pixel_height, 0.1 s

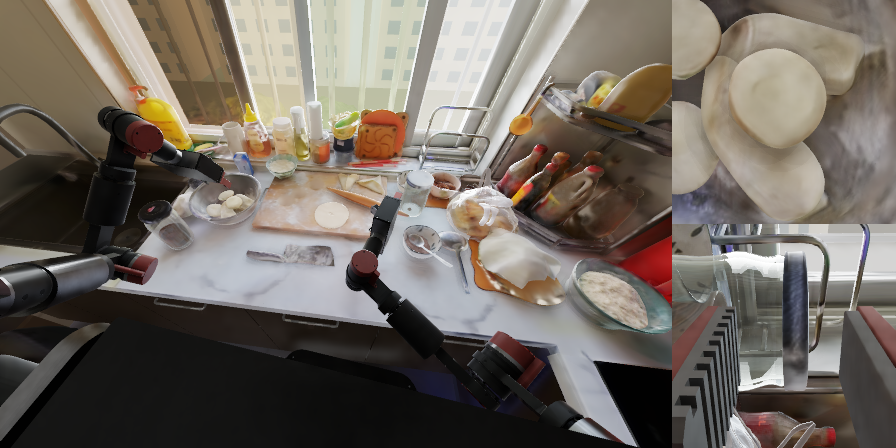R 178 481 497, 46 1 89, 1 -100 0, 25. L -379 460 562, 13 88 46, 96 0 -27, 70. Base. Head 12 50. Camera 625, -1 77 64, 100 1 0

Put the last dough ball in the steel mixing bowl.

R397200144500500500499 L214179180495500502501 B500500500 E500500
